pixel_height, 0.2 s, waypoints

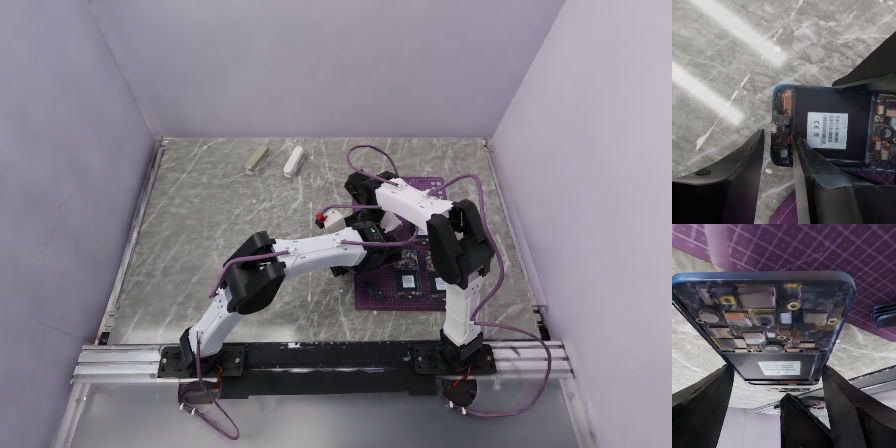R 60 893 459, -14 98 -11, 55 -1 -83, 71. L 13 869 421, -44 71 55, 80 3 60, 25. Camera 954, 2 85 52, 100 -3 0

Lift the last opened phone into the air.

R350250062500500500459 L333256098500501499499
